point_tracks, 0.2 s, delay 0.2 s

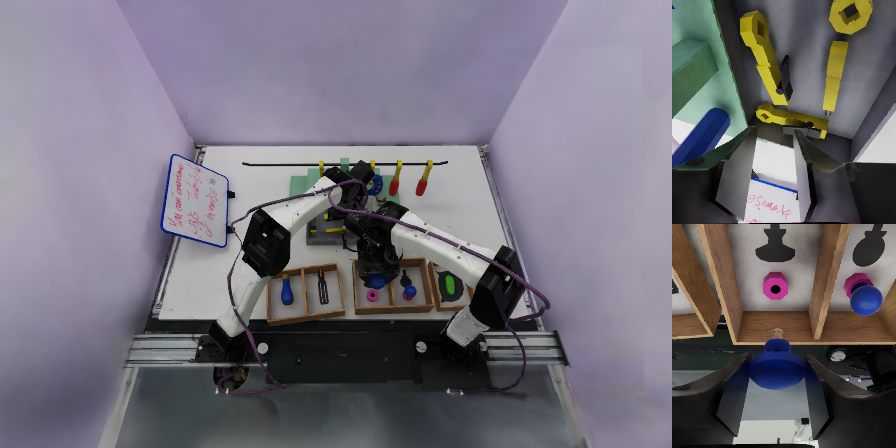R 111 149 858, 4 50 86, 100 -5 -2, 46. L -11 -41 1034, 0 22 97, 0 97 -22, 33. Camera 950, -1 -52 -86
0: (380.6, 261.7, 0.754)
1: (364.9, 280.1, 0.859)
2: (389.3, 278.9, 0.857)
10: (332.2, 200.4, 0.917)
11: (332.7, 219.2, 1.028)
12: (332.8, 203.5, 1.040)

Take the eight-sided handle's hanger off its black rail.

0: (380.6, 261.7, 0.754)
1: (373.4, 279.7, 0.858)
2: (380.8, 279.3, 0.858)
10: (332.0, 200.9, 0.922)
11: (332.6, 219.8, 1.032)
12: (332.7, 204.3, 1.044)
